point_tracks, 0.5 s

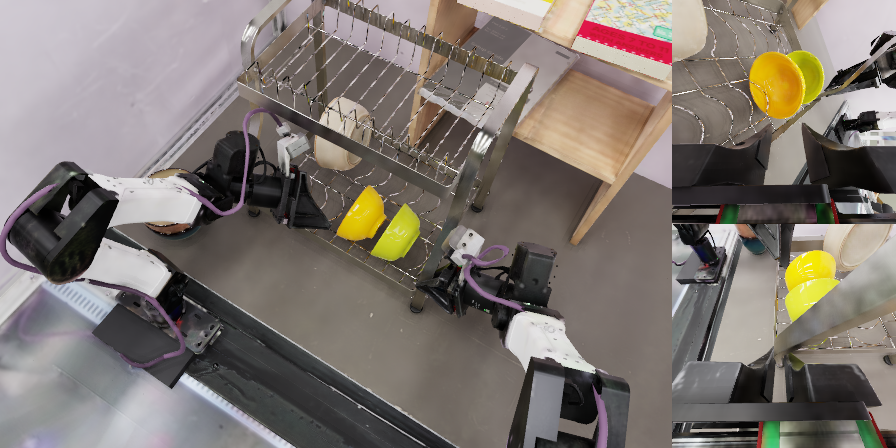R 150 98 962, -80 -29 52, 54 -71 45, 13. L -25 -10 1018, 93 11 34, 31 26 -92, 43. Camera 984, 0 -51 -86
0: (489.4, 306.4, 0.899)
1: (418.6, 288.2, 0.954)
2: (427.6, 273.8, 0.969)
10: (257.4, 210.2, 0.977)
11: (327.3, 222.8, 0.989)
12: (317.4, 213.9, 1.048)

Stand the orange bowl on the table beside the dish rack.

0: (489.3, 306.4, 0.899)
1: (420.3, 285.4, 0.957)
2: (425.8, 276.6, 0.966)
10: (264.4, 207.0, 0.975)
11: (335.4, 215.8, 0.974)
12: (327.8, 206.4, 1.034)
